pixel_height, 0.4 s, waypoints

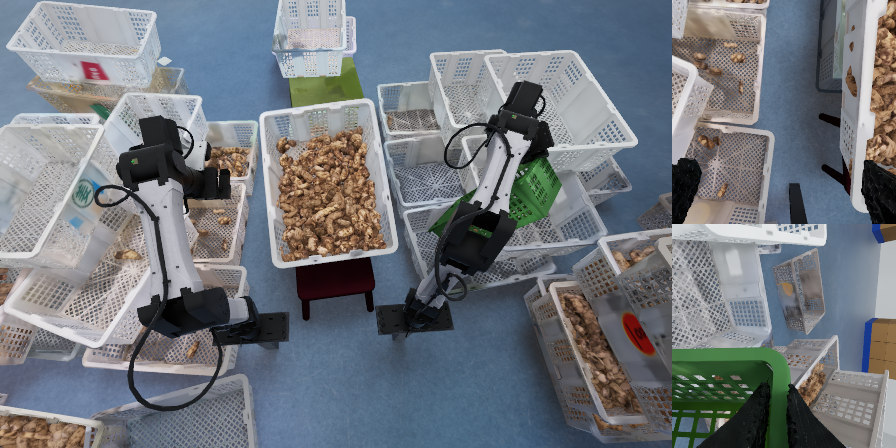R 496 600 515, 82 56 14, 57 -81 -12, 12. L -318 607 423, -3 90 44, 100 1 5, 94. Camera 1214, -2 88 47, 100 2 0

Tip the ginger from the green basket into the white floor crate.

R546153624501501498488 L209190607
